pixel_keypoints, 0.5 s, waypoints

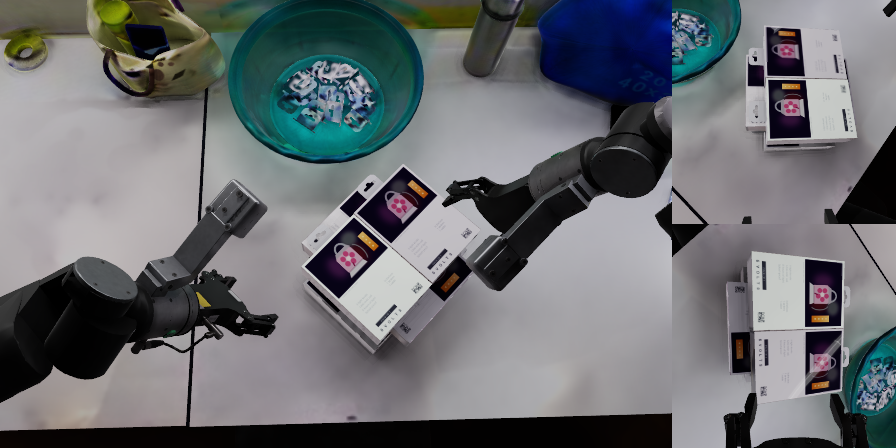R 179 -4 784, -40 24 88, -67 -74 -10, 70. L -113 99 758, 39 8 92, 71 60 -35, 70. Camera 1021, 0 -32 -95

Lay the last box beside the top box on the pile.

done
